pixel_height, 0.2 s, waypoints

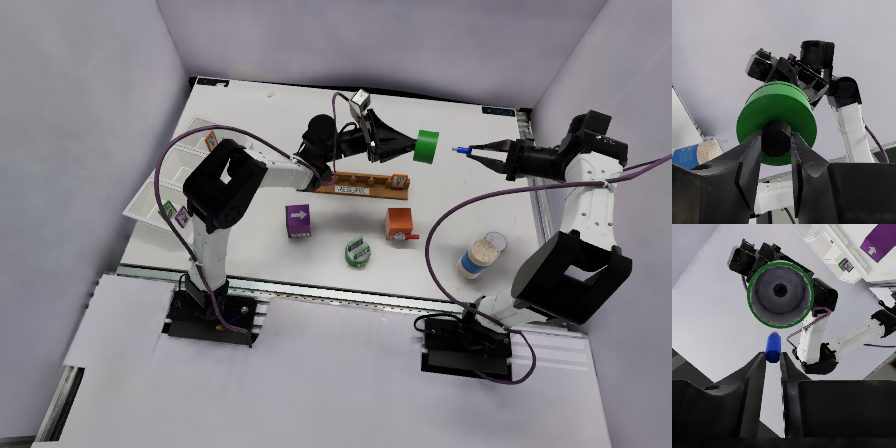R 296 577 475, -76 41 51, -13 68 -73, 11. L 171 615 530, 96 -19 18, -16 -97 -20, 24. Camera 891, 2 88 47, 100 -2 0

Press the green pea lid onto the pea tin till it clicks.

R470148318504501497489 L411139298504504492476
